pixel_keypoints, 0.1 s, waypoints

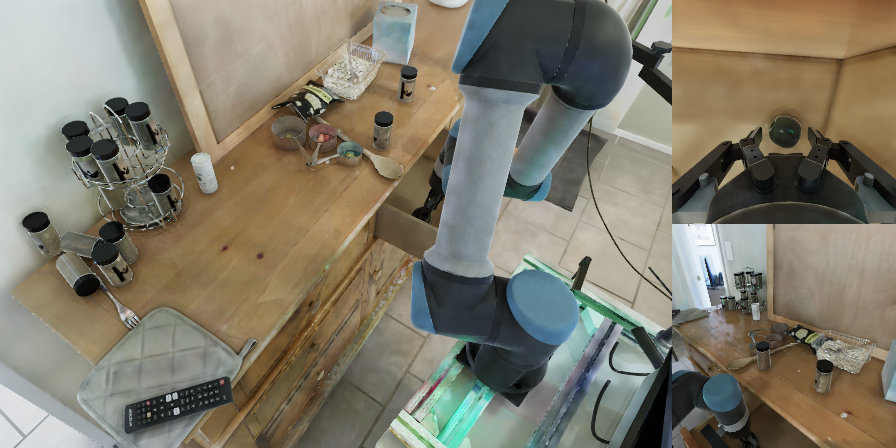R 258 -36 1258, -16 61 77, -51 62 -59, 72. Camera 1054, 0 -62 -78

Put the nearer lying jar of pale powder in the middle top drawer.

R611423466603454471588487466
